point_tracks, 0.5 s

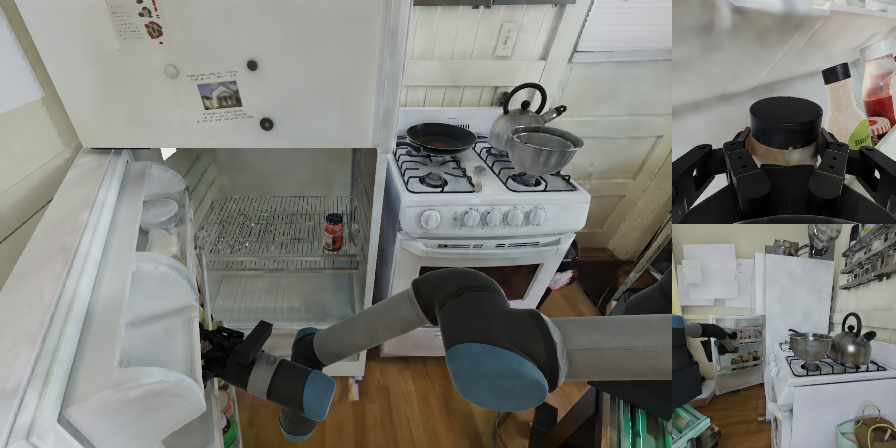R -296 234 652, -94 -27 18, 26 -28 92, 60. Camera 553, 0 -80 -59
0: (240.1, 364.5, 0.630)
1: (170.9, 356.5, 0.615)
2: (198.7, 331.2, 0.689)

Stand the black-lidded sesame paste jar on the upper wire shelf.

0: (268.8, 356.3, 0.634)
1: (215.5, 320.9, 0.630)
2: (224.4, 317.2, 0.669)
